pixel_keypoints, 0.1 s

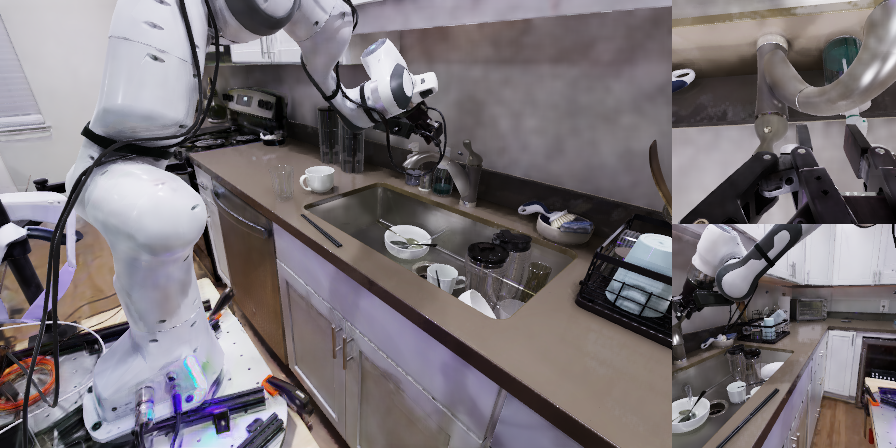R 293 -250 978, 60 47 65, -52 -39 76, 31. Camera 458, -2 -89 -46

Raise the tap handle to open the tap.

R592343468610384489603382467
